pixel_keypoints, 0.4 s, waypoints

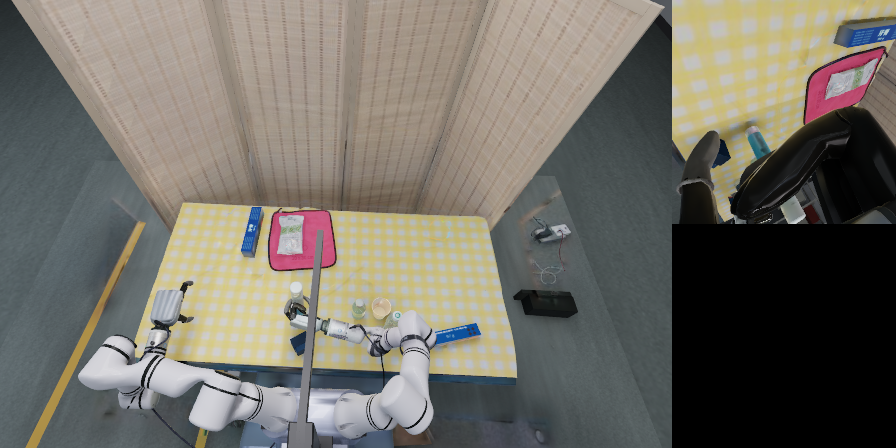R -133 265 1279, -28 -64 72, -96 22 -17, 37, tips -14 98 120, -25 129 136, -30 87 92, -42 91 72, -59 88 68. L -474 252 1183, 45 5 89, -4 -100 8, 98, tips 11 67 138, 22 154 138, 32 82 94, 39 80 74, 53 87 60. Camera 1418, 3 -54 -84

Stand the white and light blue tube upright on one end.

R468654510465610507454614509t500500500 L323623500356586500356644500t500500500i500500500
